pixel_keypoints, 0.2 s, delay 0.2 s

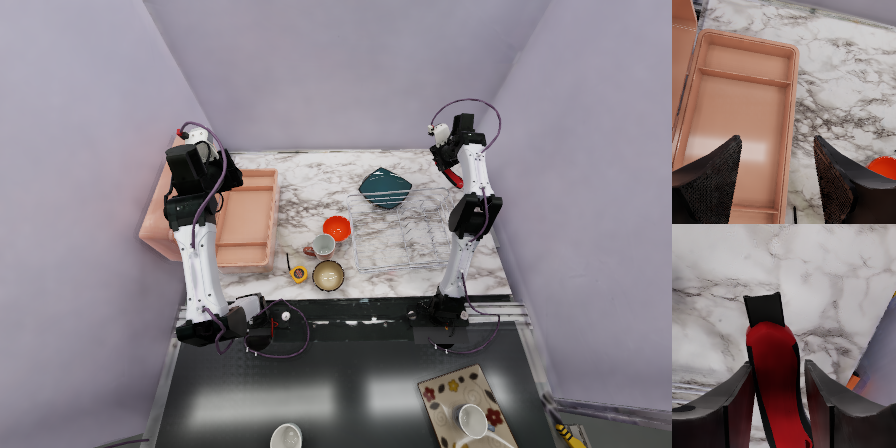R 423 -231 1037, -1 -6 100, 87 -50 -2, 34. L -301 -142 739, -4 -58 81, 98 -20 -10, 53. Camera 950, 0 -49 -87

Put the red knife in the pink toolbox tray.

R623393440604399444608395445 L390465520417425506393437521
